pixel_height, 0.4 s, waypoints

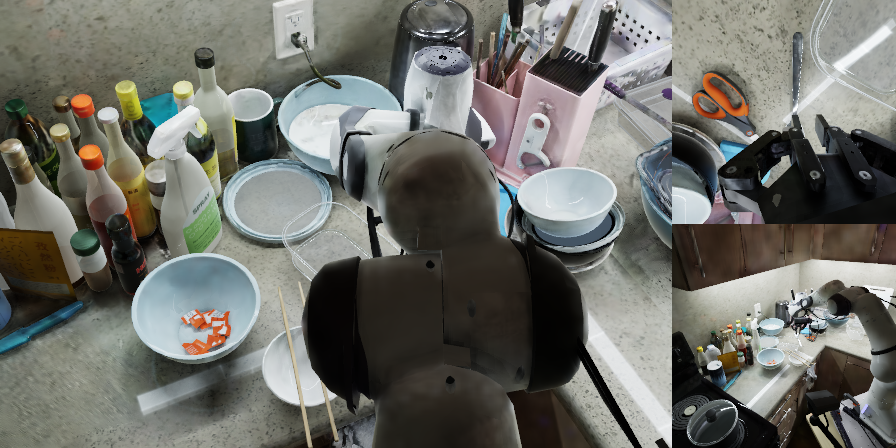R 136 943 792, 2 100 8, -93 -2 37, 24. Camera 1017, 0 77 64, 100 0 0

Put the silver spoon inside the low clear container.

R427221074498502499501
